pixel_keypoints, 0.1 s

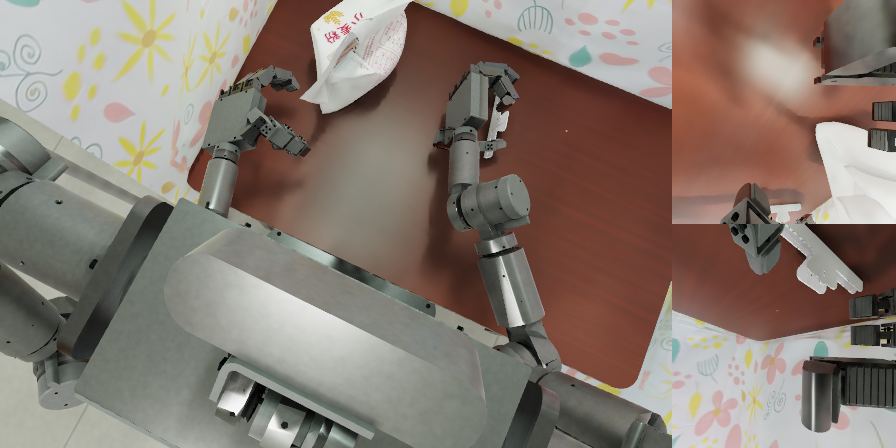R 332 -216 908, 88 15 45, -21 98 8, 90, tips -59 -43 148, -86 -145 147, -63 -166 144, -6 -90 64. L -90 -187 864, 72 25 65, -25 -78 57, 124, tips -62 49 146, -92 188 127, -71 214 122, -11 105 33. Camera 932, 0 -17 -99

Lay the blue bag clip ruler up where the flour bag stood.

R628312479678299491656391495t500505501i496493501m496493500r500500500 L399313500t500501500i499501500m500500500r500500500
